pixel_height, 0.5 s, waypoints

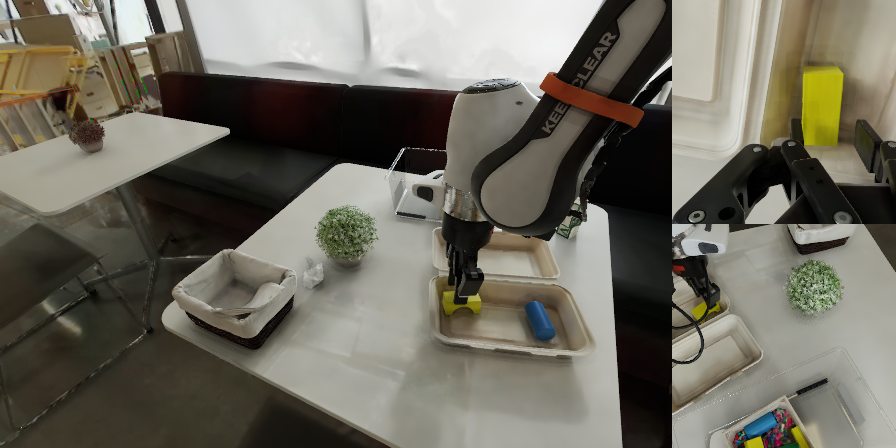R 177 468 463, 0 100 0, -4 0 -100, 43. Camera 523, -4 56 83, 100 8 0

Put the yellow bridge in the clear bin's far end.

R455300030500500500501
